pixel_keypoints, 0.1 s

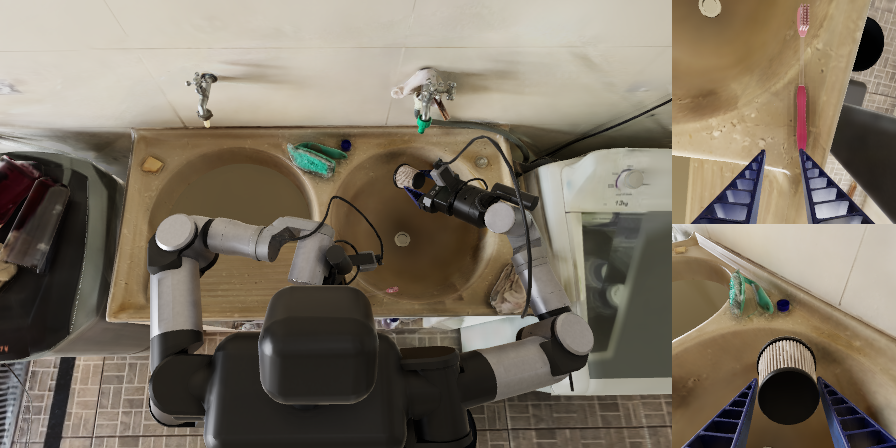R 207 -117 1109, -66 -42 62, 66 -71 23, 59. L 8 153 1049, 23 34 91, 23 89 -39, 35. Camera 1128, 1 -30 -95

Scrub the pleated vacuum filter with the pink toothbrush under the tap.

R614460500571446502584423498 L494576501508606502503579499
